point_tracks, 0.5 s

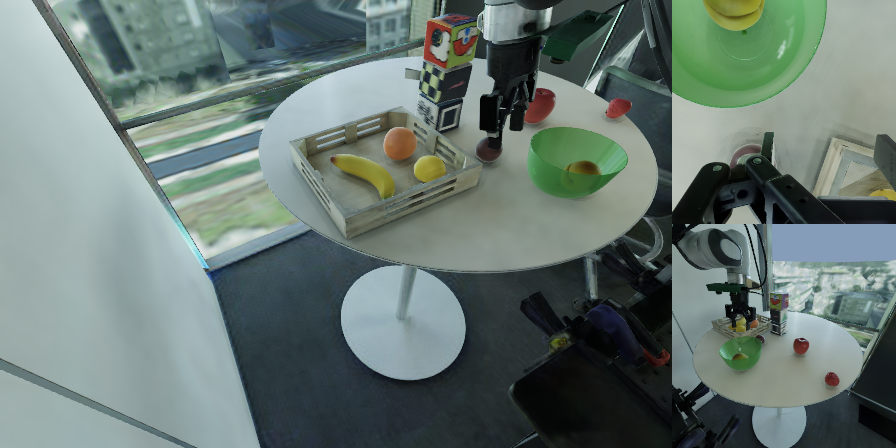R 311 -159 589, 24 77 59, -72 55 -42, 74. Camera 449, -7 -68 -73
0: (511.5, 67.9, 0.518)
1: (518.3, 126.4, 0.609)
2: (492.4, 148.7, 0.569)

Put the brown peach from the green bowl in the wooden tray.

0: (554.8, 59.5, 0.508)
1: (563.8, 119.3, 0.591)
2: (544.3, 143.3, 0.548)
